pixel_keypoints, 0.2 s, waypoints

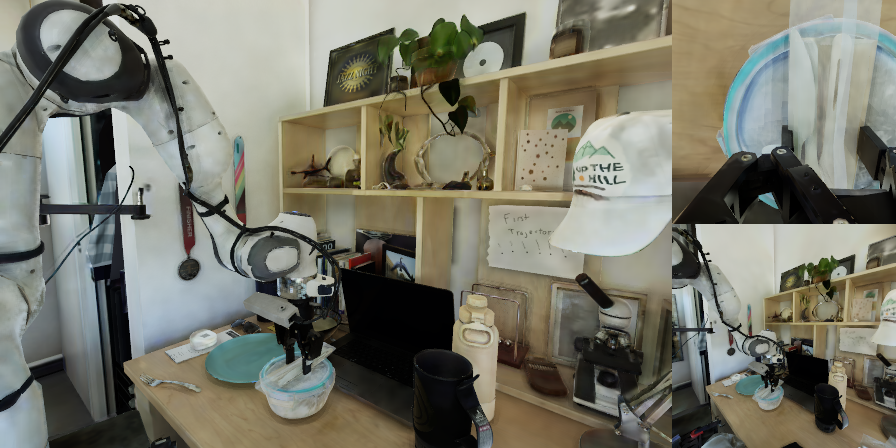R -86 319 737, -1 99 13, -76 -9 65, 51. Camera 504, 0 -99 -12

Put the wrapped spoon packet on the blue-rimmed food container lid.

R462634505468712522458705486
